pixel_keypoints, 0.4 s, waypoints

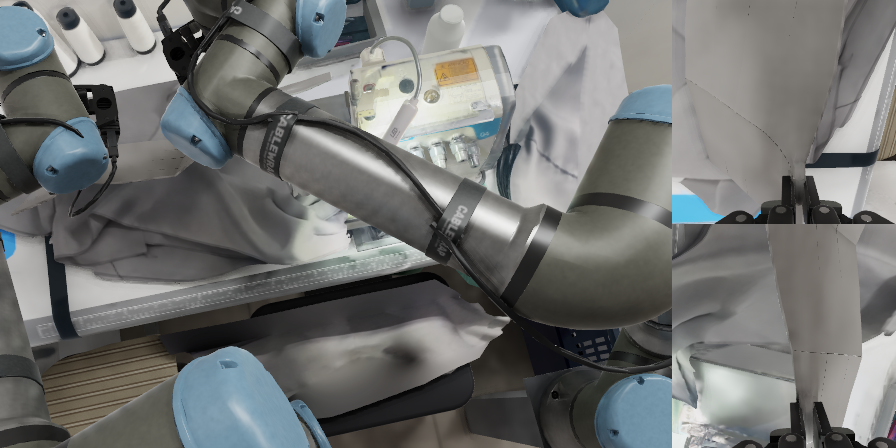R -101 -191 922, 11 28 95, -43 -85 30, 9. L -398 -67 929, -18 42 89, 27 89 -36, 9. Camera 1231, 0 -27 -96

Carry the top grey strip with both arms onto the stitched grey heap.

R415343539445397535440381532 L244452567256511562255493558
